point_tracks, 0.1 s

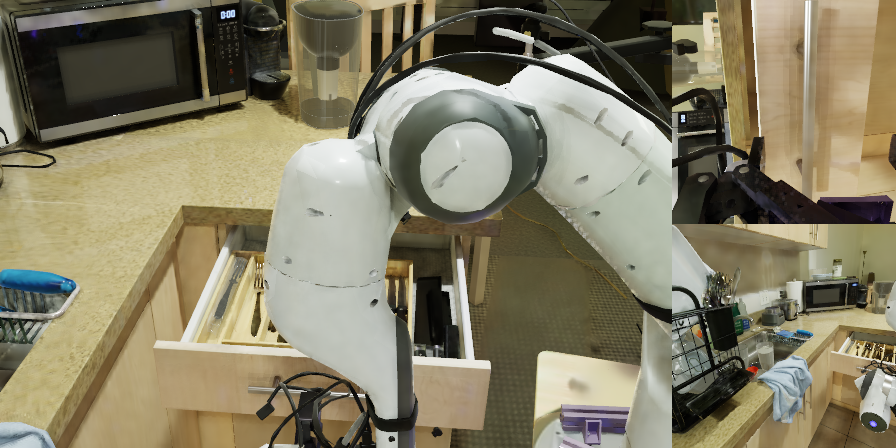R -30 276 1023, 9 -32 95, -2 95 32, 88. Camera 646, 0 -87 -49
0: (303.8, 475.2, 0.910)
1: (315.2, 386.9, 1.006)
2: (314.5, 453.0, 1.041)

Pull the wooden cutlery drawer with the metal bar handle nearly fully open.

0: (303.9, 475.6, 0.901)
1: (316.0, 385.8, 0.996)
2: (315.6, 451.8, 1.032)
